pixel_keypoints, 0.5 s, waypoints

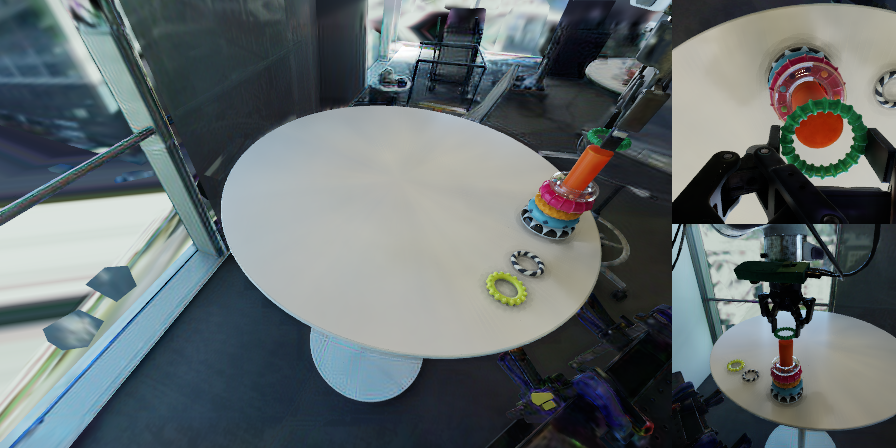R 475 -150 496, -1 69 72, -58 59 -57, 64. Camera 464, 1 -70 -72

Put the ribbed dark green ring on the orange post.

R821277531767377503765394550
